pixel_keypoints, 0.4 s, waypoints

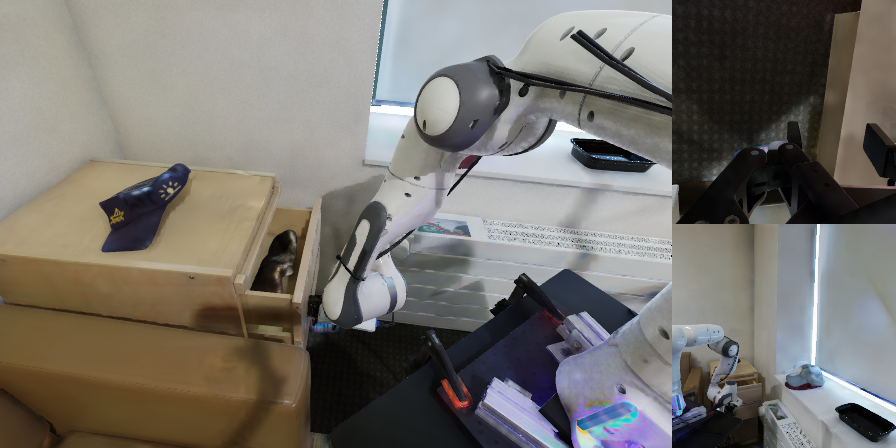R -32 277 902, -32 72 61, -95 -27 -17, 52. Camera 485, 6 -77 -63

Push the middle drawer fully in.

R474612510474653507452645511
